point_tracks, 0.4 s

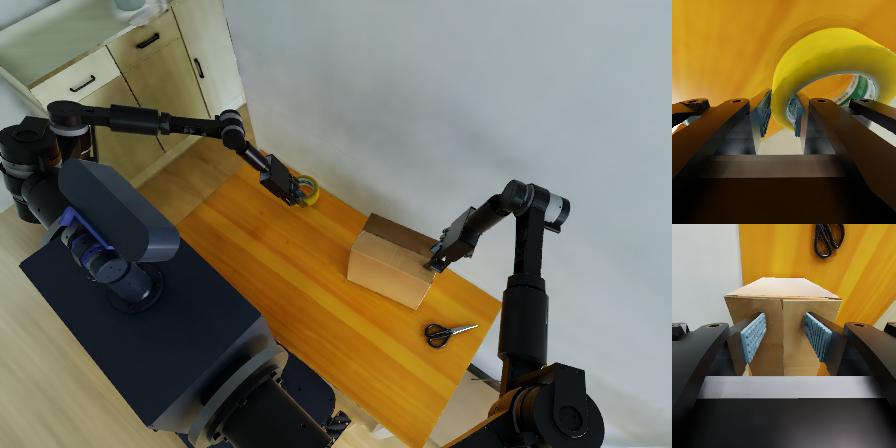R 250 88 1029, -20 40 89, -45 77 -45, 45. L -110 -77 1327, 47 42 78, -4 -87 50, 20. Camera 1171, 1 -50 -87
0: (454.5, 241.3, 0.922)
1: (437.2, 248.1, 1.044)
2: (428.6, 268.4, 1.015)
10: (282.4, 182.6, 1.234)
11: (303.0, 195.8, 1.337)
12: (303.0, 205.9, 1.317)

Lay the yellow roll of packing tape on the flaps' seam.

0: (454.5, 241.2, 0.922)
1: (437.3, 247.9, 1.044)
2: (428.5, 268.6, 1.015)
10: (289.6, 179.1, 1.168)
11: (311.0, 195.7, 1.265)
12: (311.1, 201.0, 1.256)
